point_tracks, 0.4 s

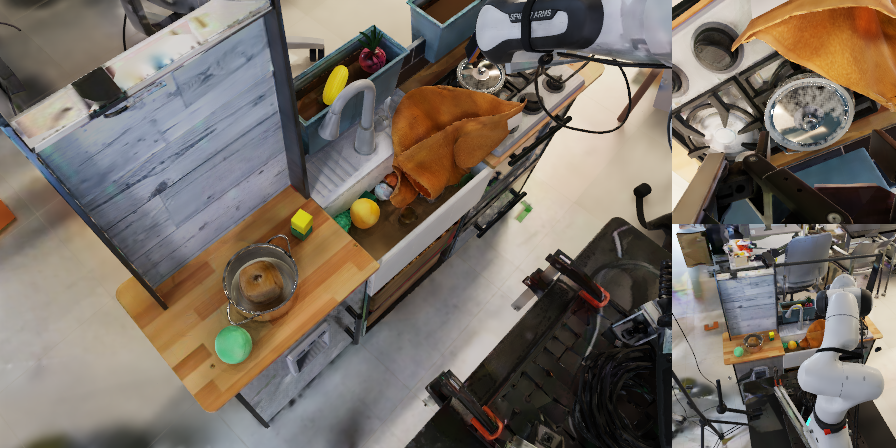R 310 -320 1069, -6 20 98, -97 20 -10, 82. Camera 944, 0 -45 -89
0: (518.1, 26.7, 0.951)
1: (519.0, 56.0, 1.074)
2: (469.7, 64.9, 1.064)

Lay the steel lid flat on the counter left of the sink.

0: (515.8, 23.7, 0.957)
1: (516.3, 51.8, 1.080)
2: (467.5, 61.1, 1.070)
